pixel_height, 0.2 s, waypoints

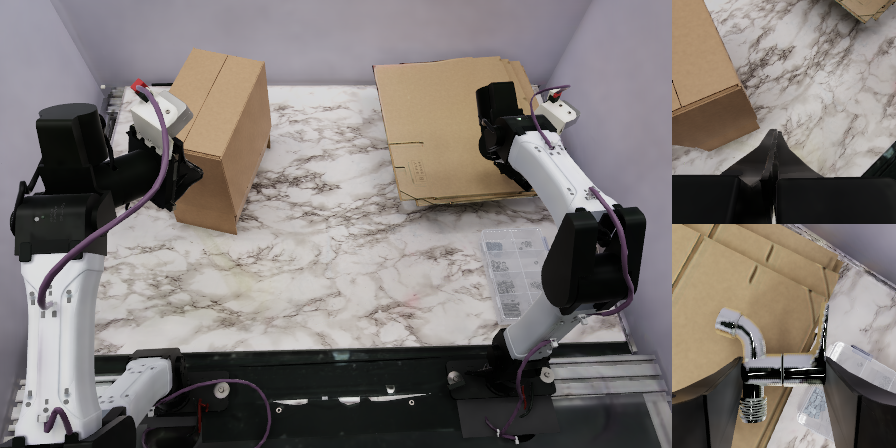R 405 762 585, 70 60 39, 54 -9 -84, 62. L -188 587 429, 56 42 72, 79 0 -62, 0. Camera 933, 3 86 51, 100 -4 0

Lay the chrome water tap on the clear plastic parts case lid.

R536174191508503502459 L194171346500499500500
